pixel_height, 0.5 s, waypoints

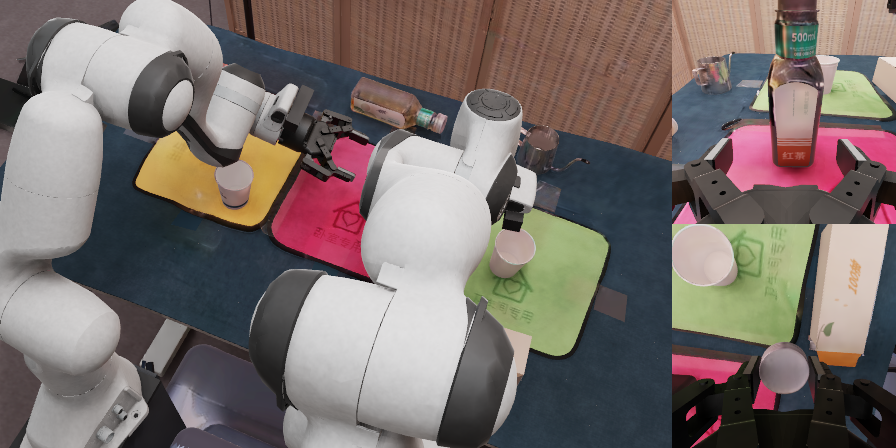R 199 1026 616, 0 100 -3, -25 -3 -97, 37. L 44 1131 876, 91 30 -29, -31 1 -95, 85. Camera 1226, 0 84 54, 100 0 0

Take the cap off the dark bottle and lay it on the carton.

R481319145504511500463 L298130106512504531500
